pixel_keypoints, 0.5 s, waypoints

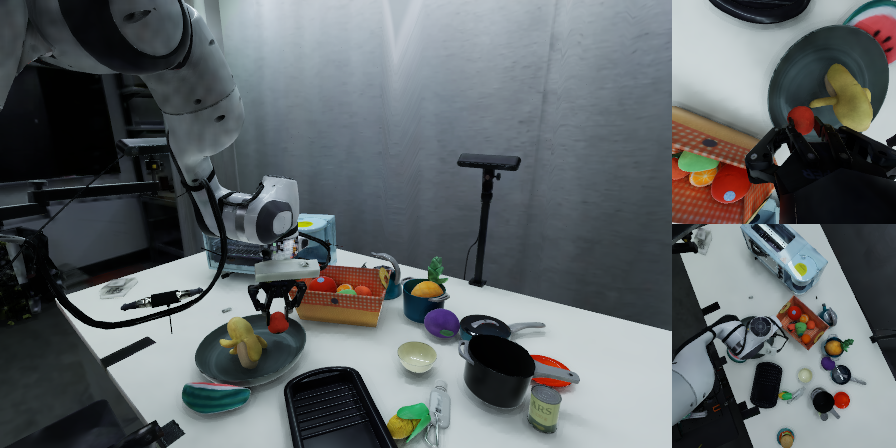R -143 231 803, -6 96 26, -95 2 -30, 40. Camera 499, -5 -96 -27

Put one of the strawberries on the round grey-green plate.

R442586509446652501437652516
